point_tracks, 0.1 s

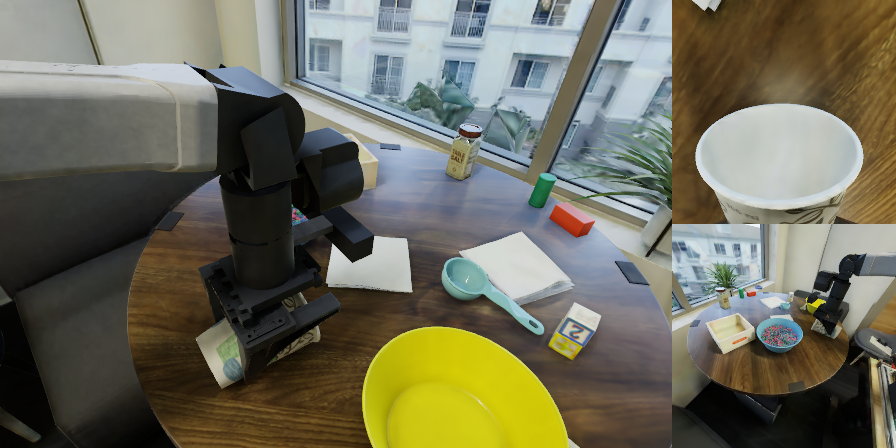R -109 129 401, -3 79 61, 57 52 -64, 74. Camera 392, 5 -79 -61
0: (216.9, 262.4, 0.328)
1: (218.8, 314.6, 0.431)
2: (253.3, 378.3, 0.371)

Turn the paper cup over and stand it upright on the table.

0: (217.5, 267.6, 0.333)
1: (216.0, 318.9, 0.435)
2: (251.0, 382.2, 0.376)
